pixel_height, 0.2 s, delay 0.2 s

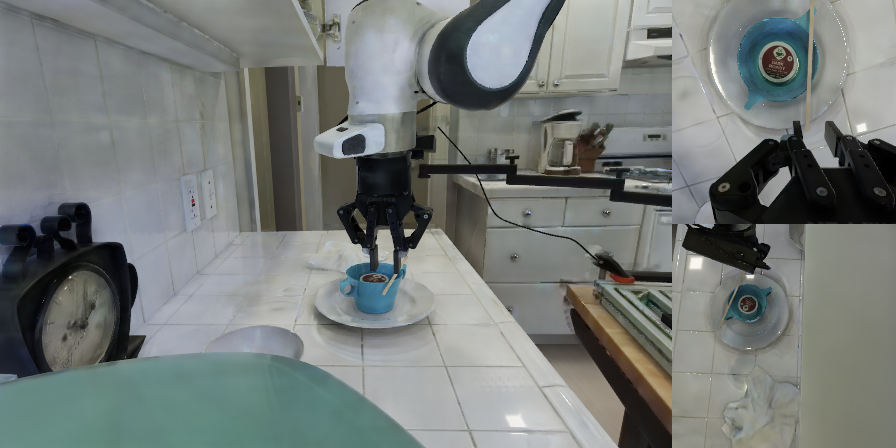R 68 203 537, 4 99 10, 94 0 -35, 31. Camera 322, -1 25 97, 100 3 0

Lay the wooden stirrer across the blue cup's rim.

R387282087499500500501
